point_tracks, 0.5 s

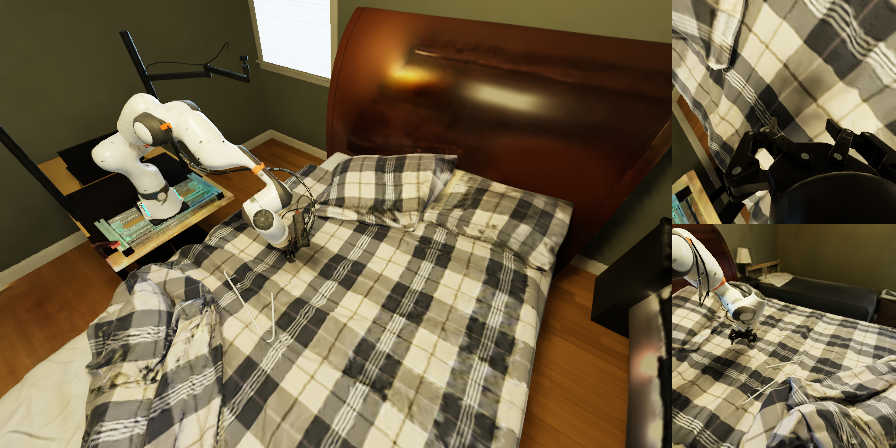R -183 107 1201, 14 36 92, 22 90 -38, 85. Camera 1053, 0 -70 -72
0: (284.6, 240.4, 1.090)
1: (291.4, 237.7, 1.221)
2: (295.3, 260.4, 1.181)

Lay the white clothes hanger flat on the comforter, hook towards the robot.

0: (280.5, 250.5, 1.068)
1: (280.9, 255.8, 1.192)
2: (290.9, 275.3, 1.137)
